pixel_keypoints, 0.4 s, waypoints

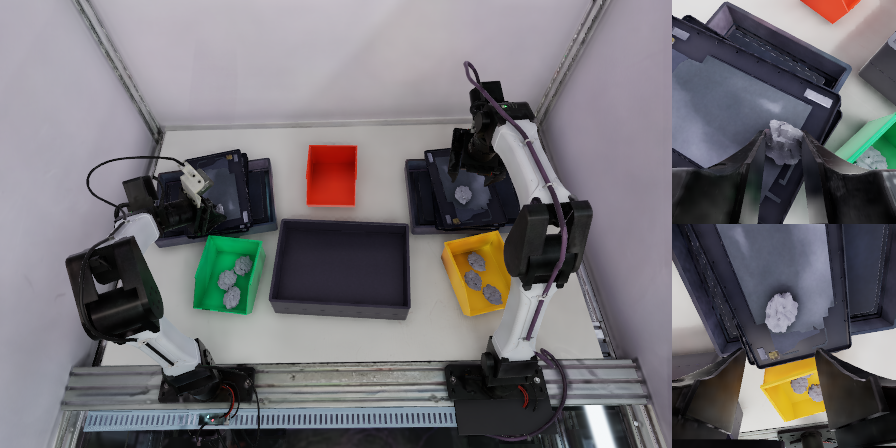R 313 -109 979, 10 18 98, 98 13 -12, 68. L -290 -29 1030, 66 -29 70, 67 65 -36, 32. Camera 953, -3 -52 -85

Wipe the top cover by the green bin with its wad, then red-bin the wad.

R646405501615427500651434501 L336500497385488503378476497
